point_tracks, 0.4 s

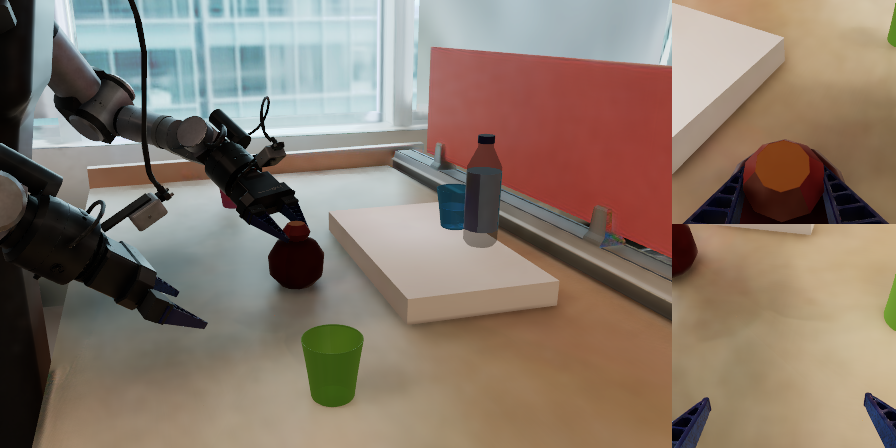R -200 109 862, 68 40 61, 54 30 -79, 103. L -72 17 1160, 67 59 -45, -67 23 -70, 50. Camera 467, -1 -95 -31
0: (105.7, 273.7, 0.789)
1: (170.9, 288.2, 0.911)
2: (203.4, 325.1, 0.814)
10: (255.3, 195.2, 1.214)
11: (281.8, 238.2, 1.135)
12: (309.9, 228.8, 1.184)

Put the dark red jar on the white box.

10: (255.0, 184.0, 1.207)
11: (285.9, 224.8, 1.135)
12: (306.5, 218.2, 1.171)
